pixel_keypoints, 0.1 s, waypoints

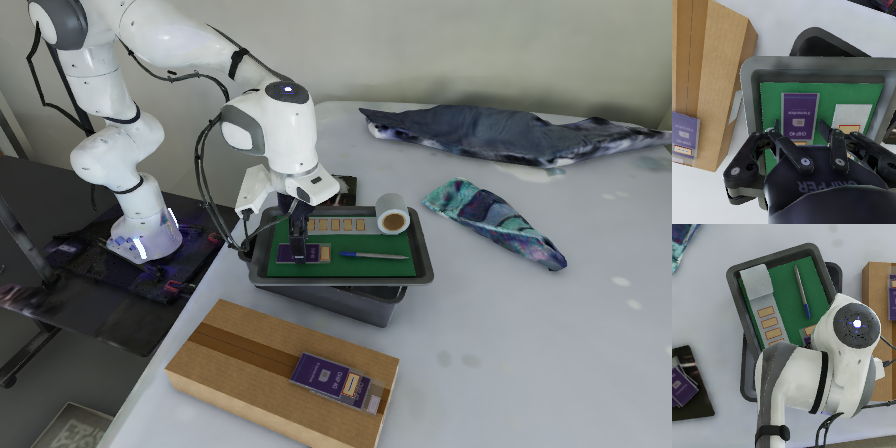R -73 53 838, 0 77 64, 0 -64 77, 68. Camera 714, 0 -77 -64

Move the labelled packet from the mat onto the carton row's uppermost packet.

R466474504467561507469522501
